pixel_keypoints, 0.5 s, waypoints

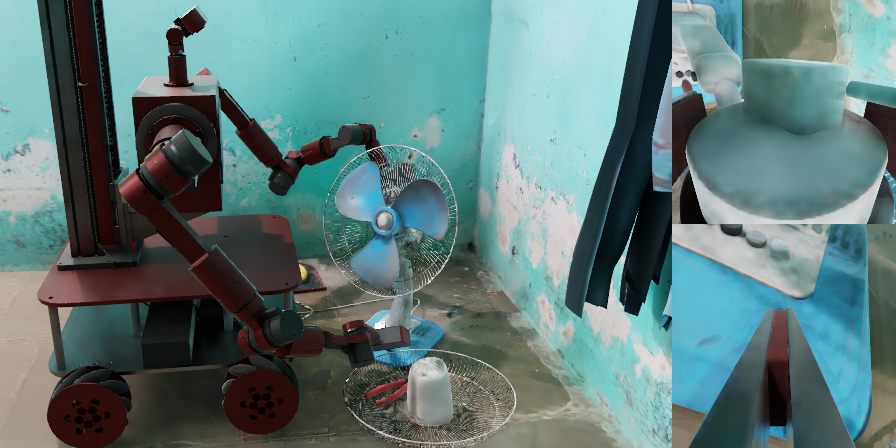R 150 340 2007, 37 31 87, 93 -19 -33, 0. L 201 -11 2080, 38 90 -22, 77 -44 -45, 76. Camera 1051, 0 -94 -34

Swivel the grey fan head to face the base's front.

R540672500550686499557684500 L551438497576488506560500495
